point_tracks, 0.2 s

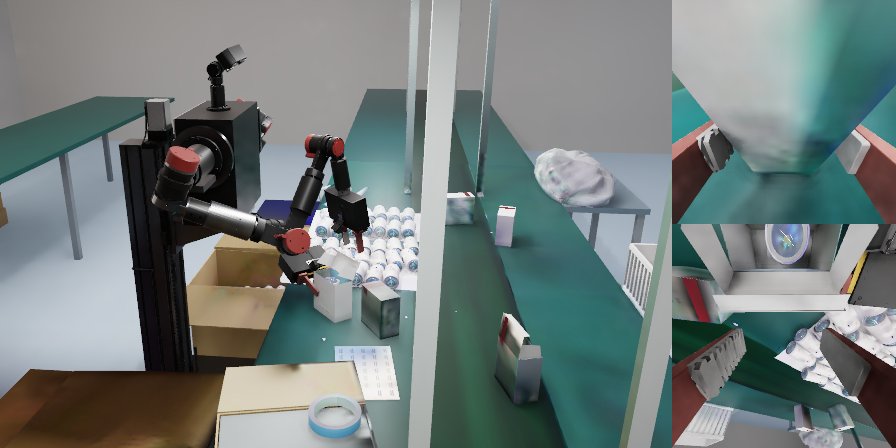R 49 57 1814, 17 88 44, -55 -29 78, 61. L -30 186 1855, 51 59 -62, -84 18 -52, 57. Camera 871, 0 -94 -34
0: (346.5, 206.1, 1.761)
1: (361.6, 248.8, 1.782)
2: (345.3, 239.7, 1.846)
10: (305.3, 262.5, 1.929)
11: (313.9, 291.9, 1.835)
12: (336.6, 285.6, 1.875)

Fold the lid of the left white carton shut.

0: (348.1, 210.2, 1.768)
1: (363.1, 252.7, 1.789)
2: (346.6, 243.4, 1.853)
10: (305.3, 262.5, 1.929)
11: (314.4, 291.8, 1.836)
12: (336.2, 285.7, 1.874)
